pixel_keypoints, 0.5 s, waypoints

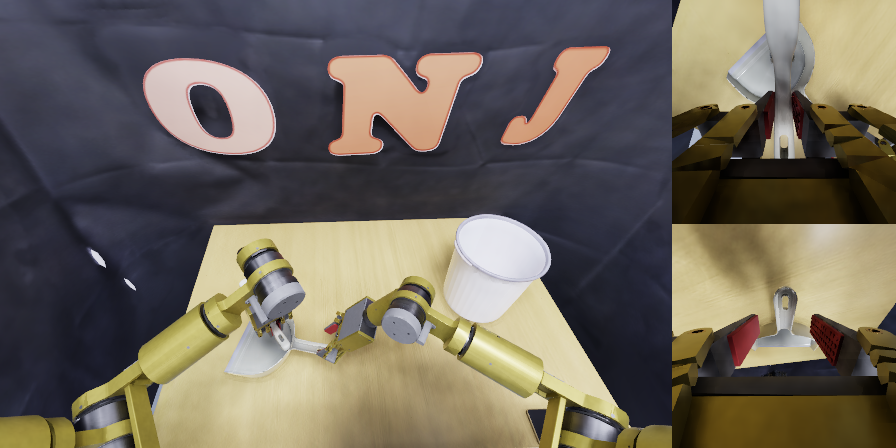R -26 303 821, -50 52 70, -26 67 -69, 57. L -149 251 773, -8 58 81, 83 -41 38, 18. Base. Camera 912, 0 -71 -70

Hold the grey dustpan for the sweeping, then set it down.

R515656500494654503485699497 L442689572448707555441713564 B500500500
